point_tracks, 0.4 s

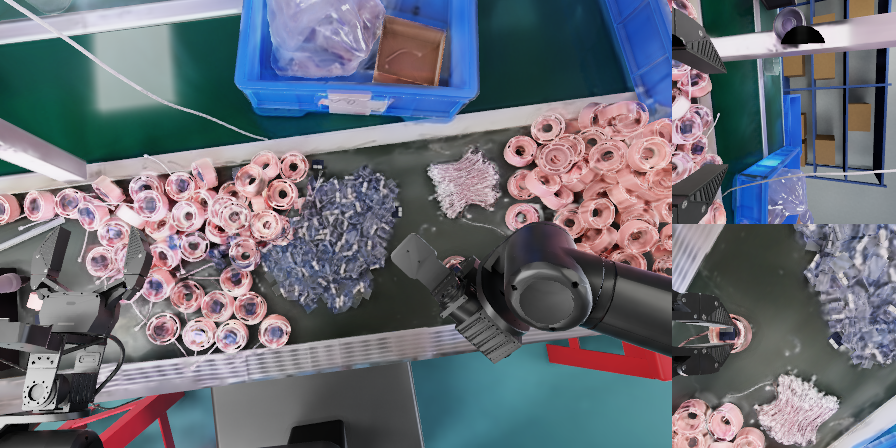R 223 91 714, 20 -5 98, 64 -75 -17, 21. L -363 -8 617, 0 -93 36, 100 -1 -2, 108. Camera 764, 0 -13 -99
0: (468.5, 288.0, 0.596)
1: (452.1, 282.7, 0.717)
2: (468.1, 266.0, 0.710)
10: (85.3, 296.1, 0.574)
11: (143.5, 218.7, 0.616)
12: (62.0, 219.2, 0.618)

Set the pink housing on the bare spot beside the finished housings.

0: (468.1, 288.4, 0.597)
1: (442.5, 292.1, 0.722)
2: (477.2, 255.8, 0.706)
